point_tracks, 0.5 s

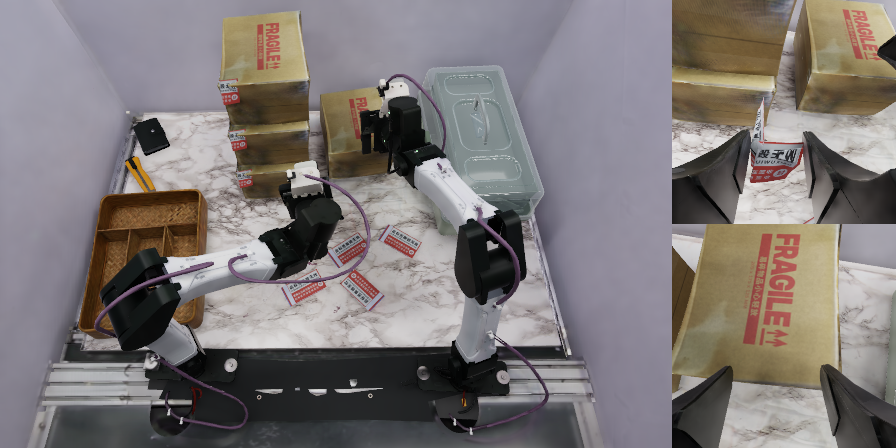R 101 -225 1014, -25 -56 79, 96 -21 16, 69. L -58 -80 916, -10 -80 59, 98 -17 -6, 41. Camera 982, 1 -46 -89
0: (395.3, 153.0, 0.919)
1: (360.0, 135.4, 1.007)
2: (394.6, 129.0, 1.021)
10: (313.6, 231.8, 0.846)
11: (323.2, 185.3, 0.915)
12: (296.3, 190.1, 0.918)

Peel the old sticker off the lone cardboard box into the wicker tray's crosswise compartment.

0: (390.7, 157.5, 0.884)
1: (360.4, 138.2, 0.980)
2: (397.7, 138.0, 0.990)
10: (286.3, 243.8, 0.788)
11: (295.4, 196.5, 0.865)
12: (272.0, 201.3, 0.867)
